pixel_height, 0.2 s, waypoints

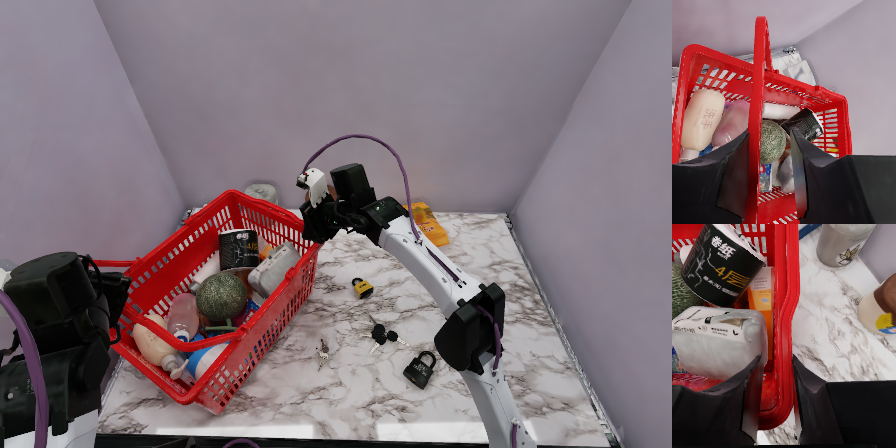R -64 591 555, -75 51 43, 51 1 86, 26. L -371 464 307, -58 39 72, 39 -65 66, 33. Camera 826, 1 72 70, 100 -1 0

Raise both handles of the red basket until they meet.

R312224251501501502501 L108285362500500500499
